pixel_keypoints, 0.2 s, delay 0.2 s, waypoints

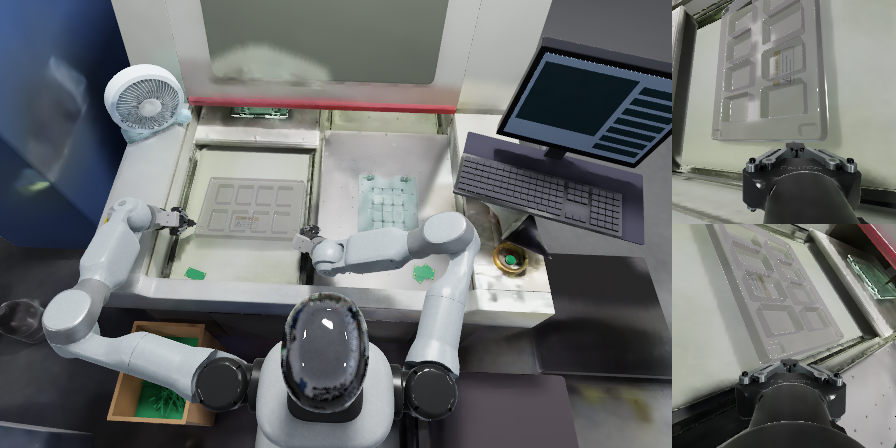R -118 19 1415, -33 -27 90, 46 -88 -10, 0. L -484 -1 1415, 27 7 96, -5 100 -6, 0. Camera 1301, 1 -47 -88

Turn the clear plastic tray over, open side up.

R475528513465518513468510514 L341499517361511515361502516
